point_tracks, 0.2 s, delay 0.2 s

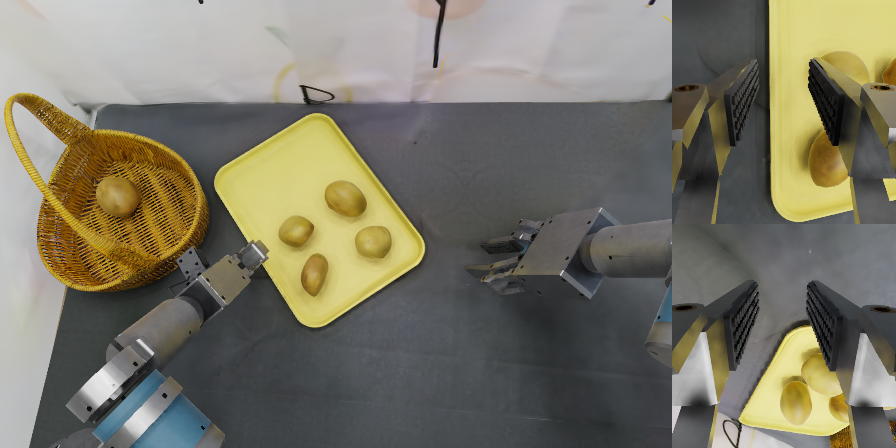R 197 47 706, -23 9 97, -58 78 -21, 31. L -121 47 736, 14 -20 97, 75 -62 -23, 33. Camera 768, -9 -31 -95
0: (536.8, 256.3, 0.590)
1: (493.0, 244.2, 0.712)
2: (473.1, 274.5, 0.701)
10: (219.1, 284.7, 0.619)
11: (263.2, 246.3, 0.730)
12: (235.9, 269.4, 0.742)

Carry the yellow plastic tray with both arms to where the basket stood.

0: (464.8, 196.1, 0.626)
1: (429.7, 192.2, 0.747)
2: (401.5, 210.9, 0.731)
10: (219.9, 286.1, 0.620)
11: (264.7, 247.0, 0.730)
12: (236.0, 271.2, 0.743)
